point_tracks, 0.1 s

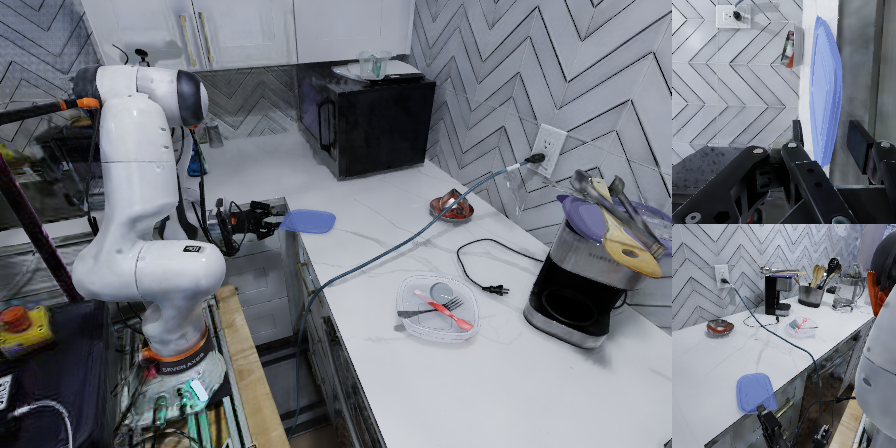R -168 -16 1038, 100 -9 3, 5 83 56, 38. Camera 589, -2 -82 -57
0: (244.3, 222.2, 1.035)
1: (281.2, 211.1, 1.022)
2: (283.9, 226.5, 1.055)

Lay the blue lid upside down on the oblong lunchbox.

0: (246.1, 222.0, 1.037)
1: (283.4, 212.1, 1.026)
2: (285.4, 227.4, 1.059)
